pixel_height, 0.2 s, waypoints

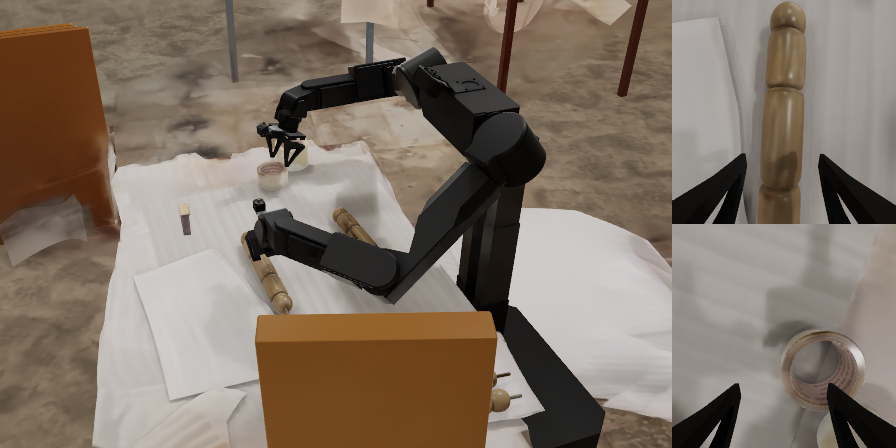R -162 1132 1993, -25 95 -20, -65 -1 76, 67. L -172 1154 1555, -21 86 46, 91 0 41, 57. Camera 1239, 0 56 83, 100 0 0

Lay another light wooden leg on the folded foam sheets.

R280158107500500499501 L263253083500502499501
